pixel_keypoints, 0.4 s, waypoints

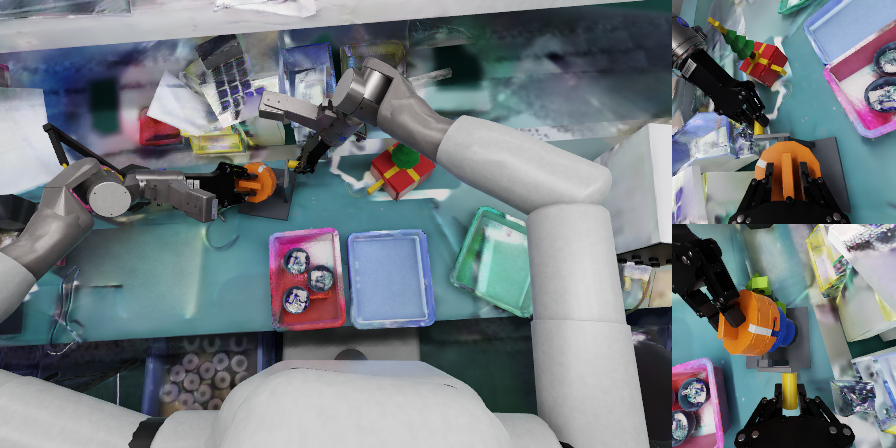R -80 -131 806, -49 30 82, 16 -89 42, 18. L -181 -83 767, 78 -8 62, -15 94 31, 31. Camera 855, -4 -27 -96

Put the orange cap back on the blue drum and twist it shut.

R489372500463418505465407495 L355443487412462490415423487
